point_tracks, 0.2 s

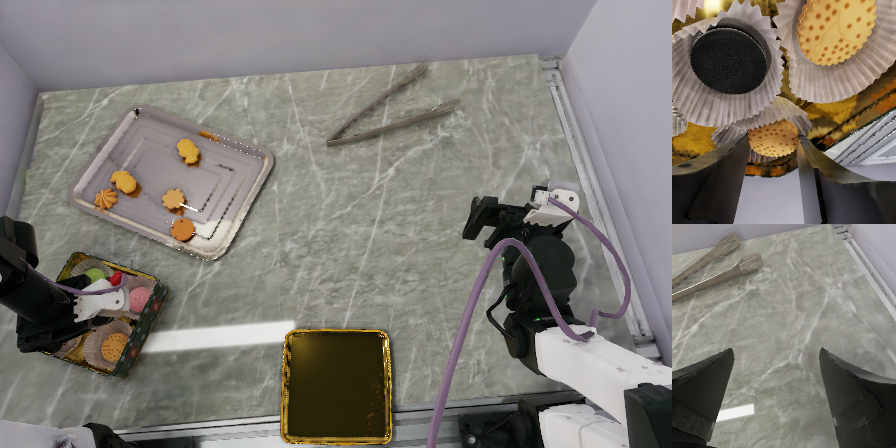R 276 -30 738, 10 -83 55, 99 12 2, 83. L -462 181 748, 5 54 84, 30 79 -53, 46. Camera 790, -2 -39 -92
0: (512.9, 270.7, 0.672)
1: (473.1, 202.1, 0.737)
2: (534.7, 209.9, 0.739)
10: (10.7, 304.6, 0.647)
11: (57.9, 351.4, 0.730)
12: (58.9, 314.7, 0.765)

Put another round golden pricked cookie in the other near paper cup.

0: (512.8, 270.7, 0.672)
1: (473.1, 202.1, 0.737)
2: (534.7, 209.9, 0.739)
10: (11.3, 303.8, 0.649)
11: (59.3, 336.4, 0.745)
12: (59.5, 325.3, 0.756)
